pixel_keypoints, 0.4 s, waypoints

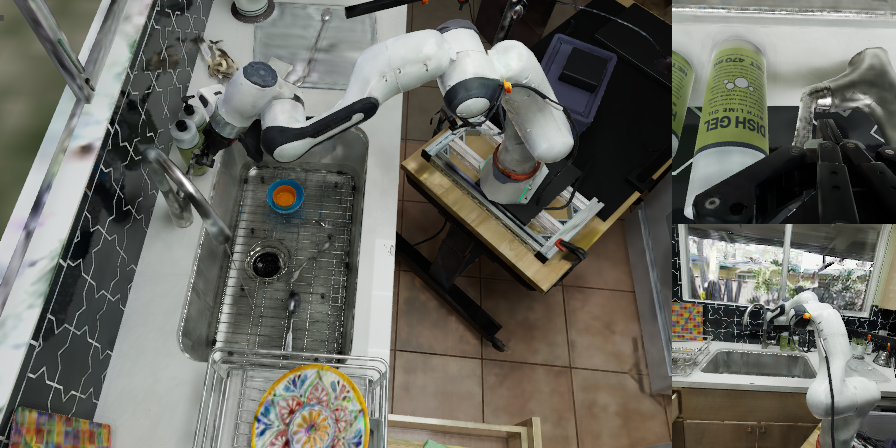R -336 -156 1325, -54 43 73, -4 85 -53, 0. Camera 1492, 0 -46 -89

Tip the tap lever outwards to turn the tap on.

R380355508360389506359398506
